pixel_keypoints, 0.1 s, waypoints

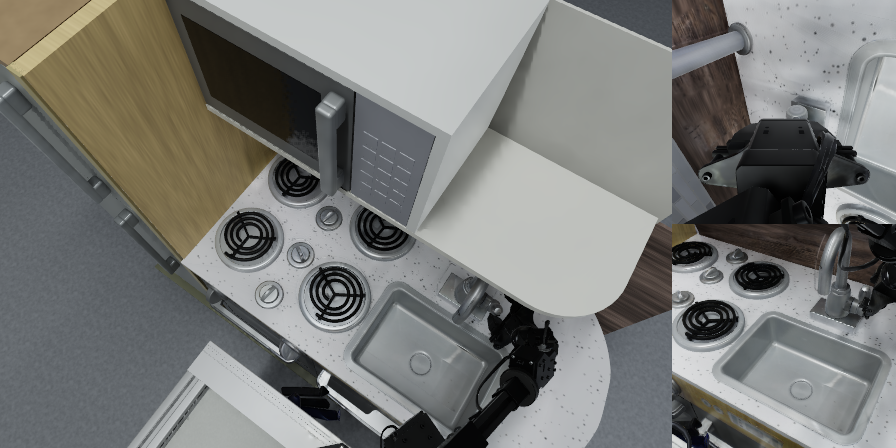R 281 143 794, 4 -25 97, -52 82 23, 38. Camera 877, 0 -41 -91

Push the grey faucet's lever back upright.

R698660501678595505660633500
